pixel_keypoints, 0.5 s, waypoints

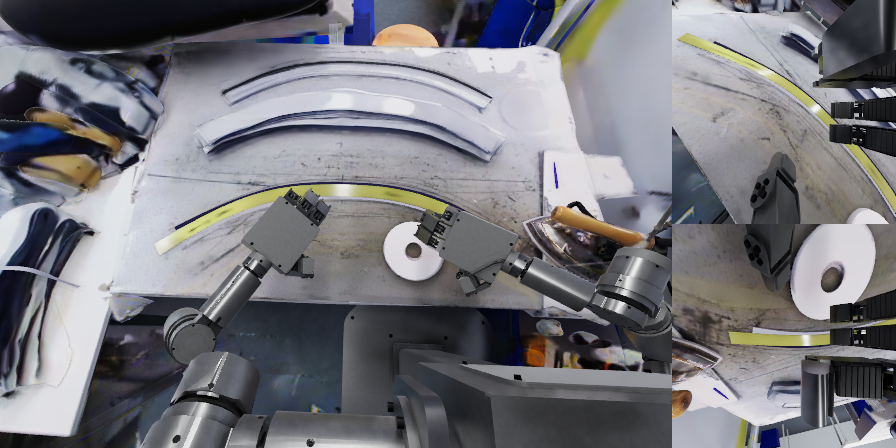R 259 41 672, 28 7 96, 51 83 -21, 68, tips -59 -54 144, -77 -130 143, -54 -151 141, -6 -89 62. L -81 20 656, -12 26 96, 17 -94 28, 62, tips -57 76 133, -69 145 127, -47 171 130, -11 105 32. Camera 747, -2 -33 -94

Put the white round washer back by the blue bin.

R604553554589523545614574545t500500500i500501500r500500500 L463490500466485501459543499t500500500i500499500m500500500r500500500
